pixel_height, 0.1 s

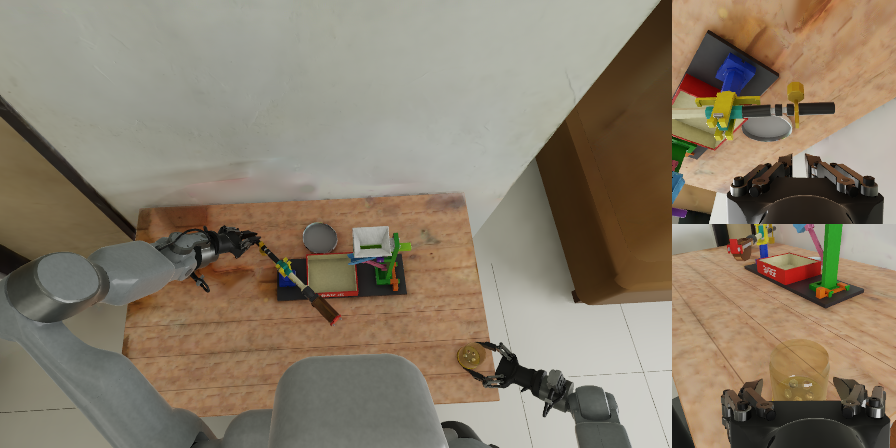R 383 1236 201, -73 51 45, 53 1 85, 82. L -218 1091 501, 50 72 49, -70 0 72, 16. Camera 1272, 0 90 44, 100 0 0

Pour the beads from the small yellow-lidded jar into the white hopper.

R471355037500500500501 L257236181500500500501
